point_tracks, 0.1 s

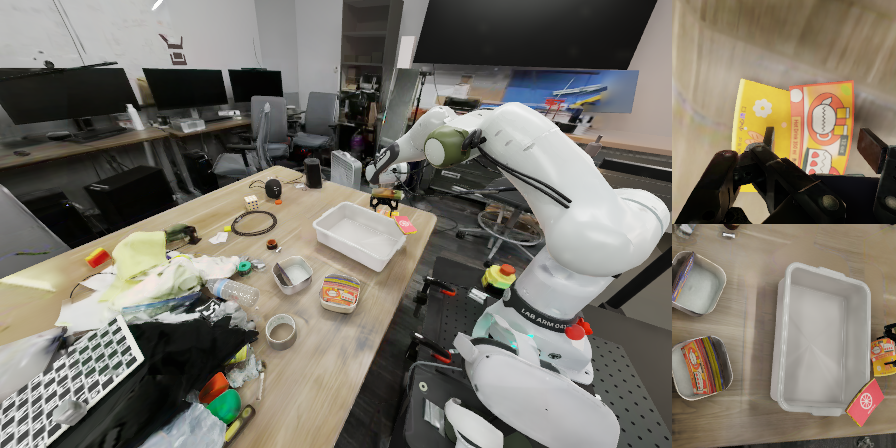R 248 -50 1176, 1 83 55, -96 -15 24, 74. Camera 657, 3 -81 -59
0: (385.2, 194.1, 1.110)
1: (391.6, 215.8, 1.165)
2: (373.8, 213.4, 1.187)

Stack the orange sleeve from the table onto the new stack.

0: (384.1, 194.8, 1.118)
1: (390.4, 216.1, 1.175)
2: (372.9, 213.4, 1.199)
